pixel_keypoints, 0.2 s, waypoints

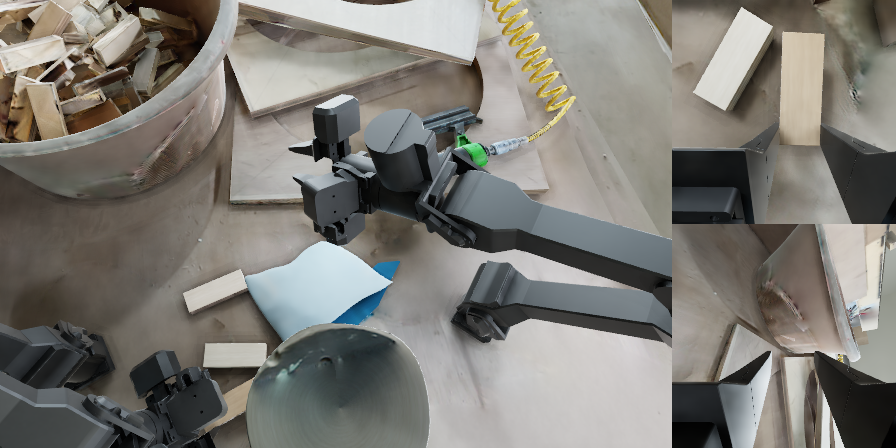R -49 -82 583, -79 -28 54, -8 -84 -54, 39. L -185 274 617, 28 24 93, 50 79 -35, 30. Camera 715, 2 -39 -92

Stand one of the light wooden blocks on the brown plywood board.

R540450525469447522460390508 L310806481374801486363762482
